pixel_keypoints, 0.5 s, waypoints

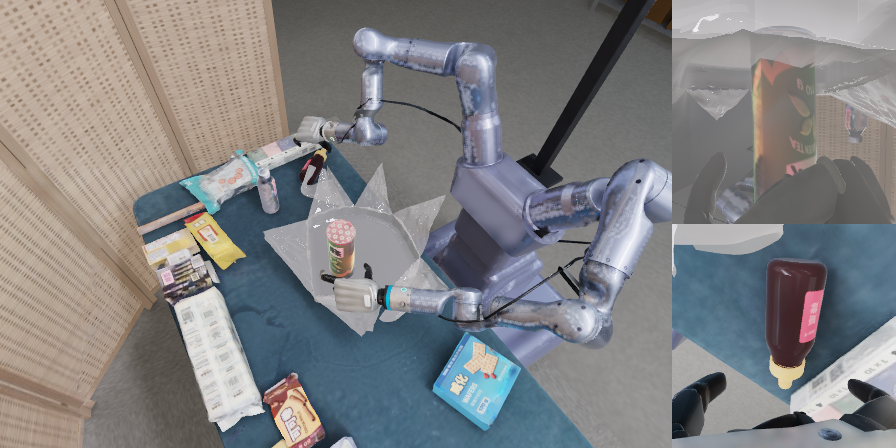R -69 -246 1284, 13 48 87, -94 -21 26, 94, tips -22 79 134, -38 159 136, -36 84 91, -54 79 83, -68 78 71. L 26 118 1003, -16 -64 76, -99 14 -9, 96, tips 21 75 137, 29 160 141, 30 73 86, 44 80 72, 60 82 59. Camera 1007, 0 -58 -82

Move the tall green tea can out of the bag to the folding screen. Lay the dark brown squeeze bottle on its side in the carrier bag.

R471376538493416533464406536 L515596546485550542527540542
